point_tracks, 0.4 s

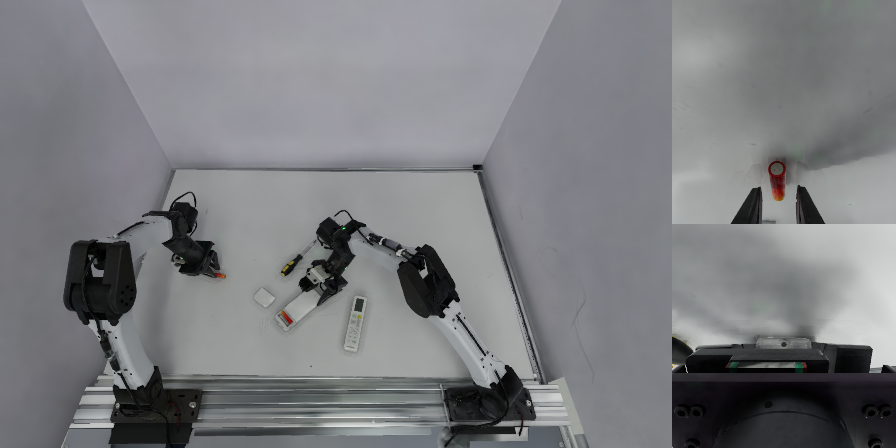R -64 202 1008, -56 78 26, 68 62 -39, 54. L -358 140 1036, 32 58 75, 25 -81 53, 23. Camera 964, 0 -56 -83
0: (337.5, 263.0, 0.977)
1: (305.4, 285.8, 1.023)
2: (322.3, 303.9, 0.994)
10: (188.1, 250.1, 0.946)
11: (217.1, 265.3, 1.047)
12: (210.8, 278.2, 1.025)

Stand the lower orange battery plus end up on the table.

0: (338.1, 263.2, 0.978)
1: (310.7, 290.6, 1.017)
2: (318.1, 298.7, 1.004)
10: (189.6, 251.9, 0.958)
11: (217.7, 268.1, 1.057)
12: (211.5, 280.6, 1.033)
